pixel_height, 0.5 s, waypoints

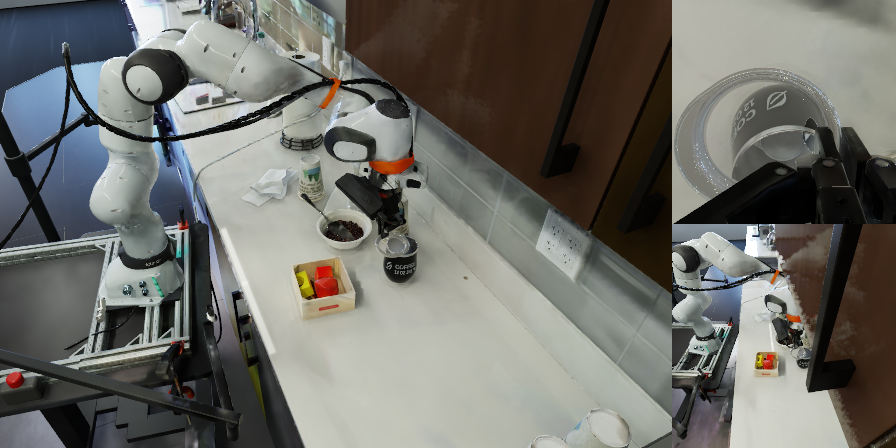R 120 756 913, 3 100 8, -54 -6 84, 8. Camera 925, 0 63 78, 100 0 0

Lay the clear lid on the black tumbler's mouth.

R395224166506530504492
